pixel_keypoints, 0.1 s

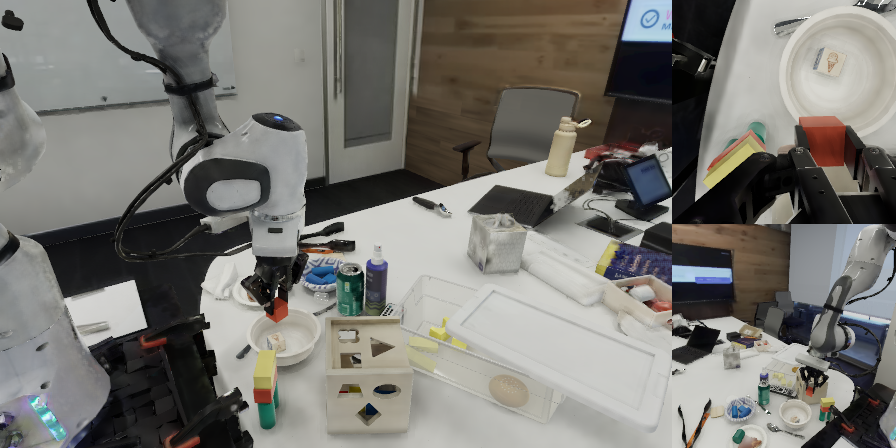R -110 145 747, -10 83 54, 66 -36 67, 29. Camera 636, -1 -90 -44

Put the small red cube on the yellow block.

R438539449430628459437618438
